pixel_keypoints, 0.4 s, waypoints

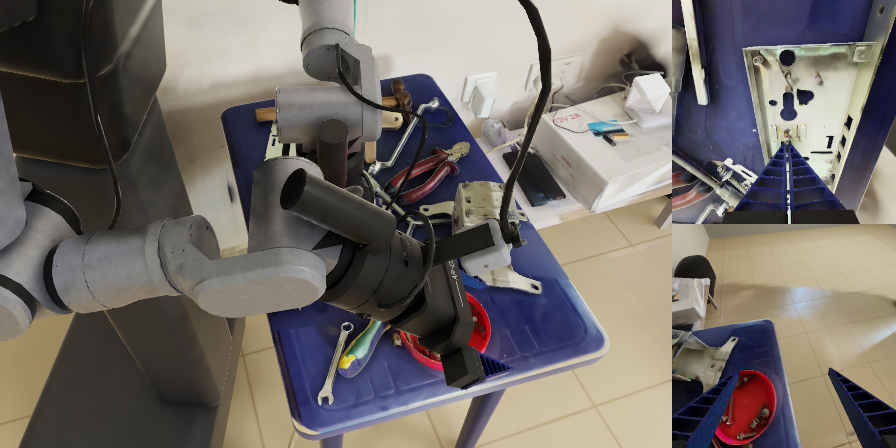R 177 112 613, 81 32 49, 9 76 -64, 103. L -13 16 877, -2 55 83, -98 13 -11, 4. Camera 705, 0 -64 -77

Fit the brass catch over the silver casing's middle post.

L493447500480516500504511502
